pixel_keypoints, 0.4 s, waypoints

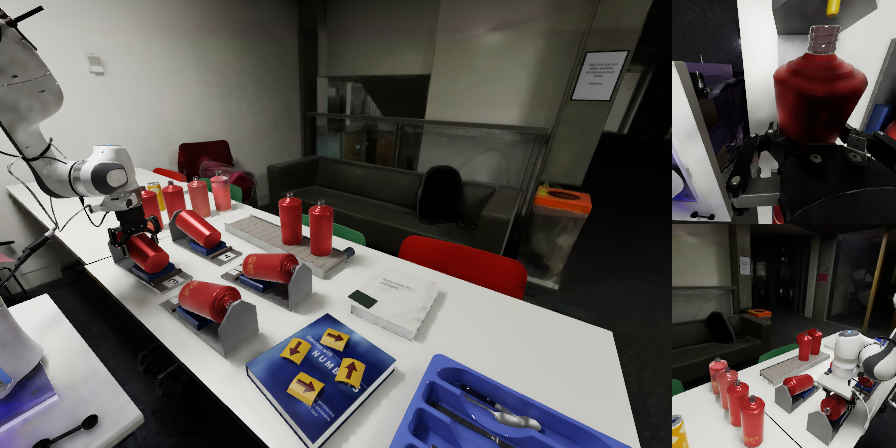R -651 89 943, 2 92 38, 52 -34 78, 84. Camera 570, 2 -91 -41

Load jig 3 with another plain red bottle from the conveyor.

R299491508300546526319535492
